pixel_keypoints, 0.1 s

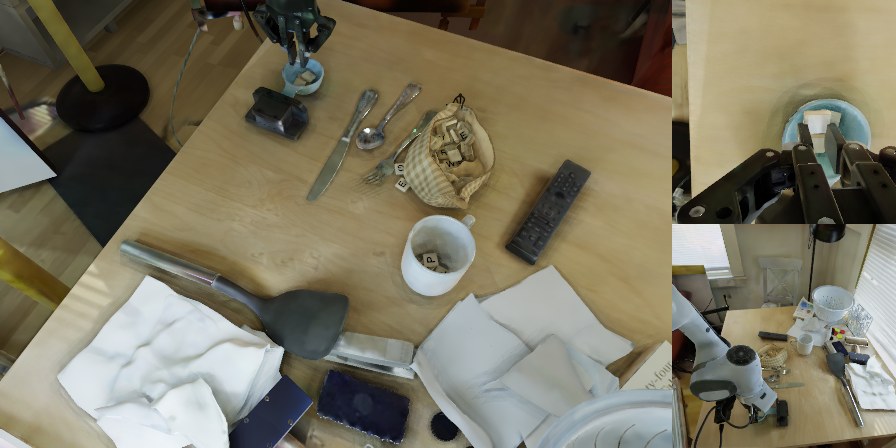R -64 -284 768, 2 43 90, 95 28 -15, 17. Camera 596, 0 -47 -88

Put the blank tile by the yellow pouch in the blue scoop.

R449167487451262485462266488
